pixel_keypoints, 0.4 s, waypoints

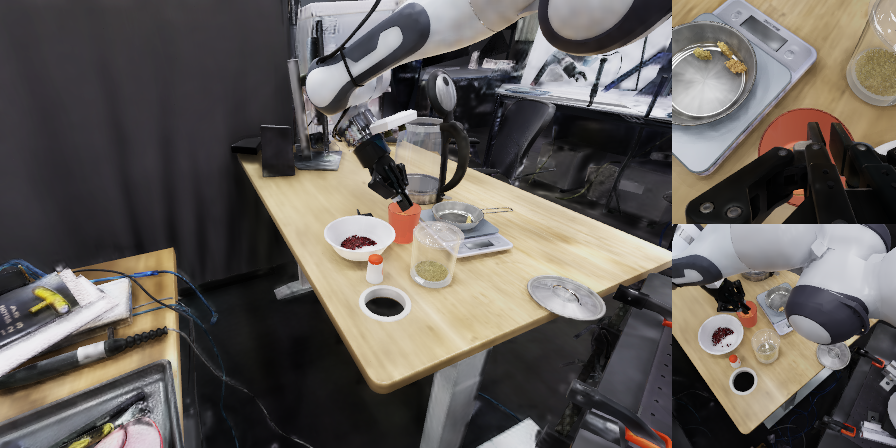R 155 -45 734, 54 84 3, -59 40 -70, 13. Camera 418, -2 -87 -49

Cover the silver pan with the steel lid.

R563365428591441431586446438
